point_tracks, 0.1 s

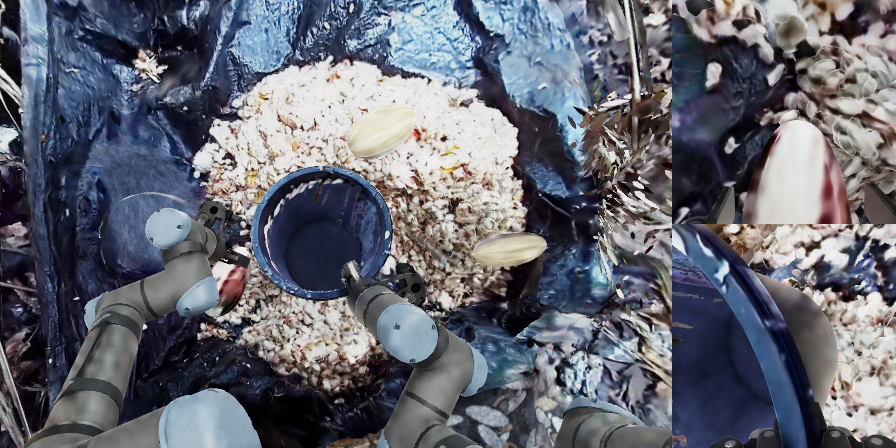R 29 127 887, -24 -9 97, 35 92 17, 21. L -271 85 1057, 11 26 96, 94 29 -19, 88. Camera 1057, 0 -32 -95
0: (367.6, 299.4, 0.772)
1: (346.3, 275.8, 0.884)
2: (353.0, 293.1, 0.891)
10: (208.8, 248.3, 0.942)
11: (247.3, 264.5, 1.047)
12: (209.1, 251.5, 1.067)

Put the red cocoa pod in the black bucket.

0: (368.7, 299.8, 0.773)
1: (348.8, 280.6, 0.887)
2: (352.1, 289.2, 0.891)
10: (213.2, 249.2, 0.970)
11: (250.5, 266.3, 1.073)
12: (213.4, 253.8, 1.095)
